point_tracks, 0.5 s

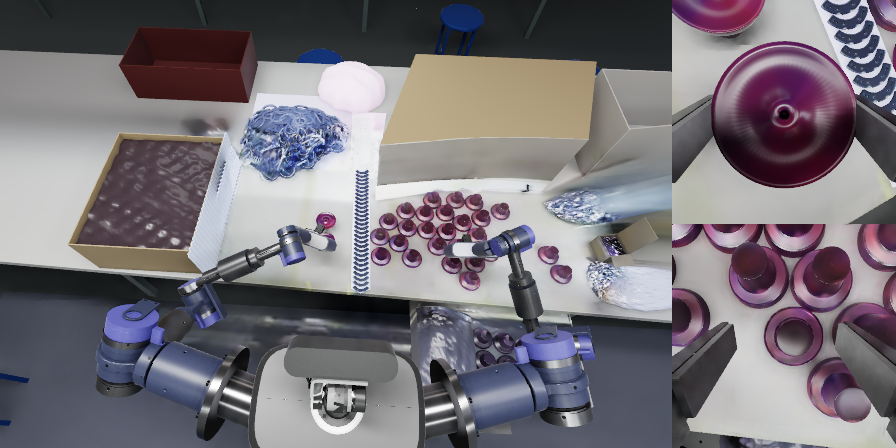R 436 103 1333, -4 13 99, 100 2 4, 63. L -42 68 1381, 33 15 93, 88 30 -36, 77. Camera 1314, 1 -50 -87
0: (471.3, 250.8, 1.214)
1: (446.4, 252.6, 1.331)
2: (469.3, 252.9, 1.334)
10: (311.9, 238.9, 1.269)
11: (336.2, 246.7, 1.364)
12: (313.3, 238.3, 1.399)

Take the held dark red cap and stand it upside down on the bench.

0: (469.9, 254.0, 1.230)
1: (446.2, 255.7, 1.348)
2: (469.1, 255.7, 1.349)
10: (317.1, 240.8, 1.272)
11: (335.9, 248.7, 1.378)
12: (314.3, 238.1, 1.399)
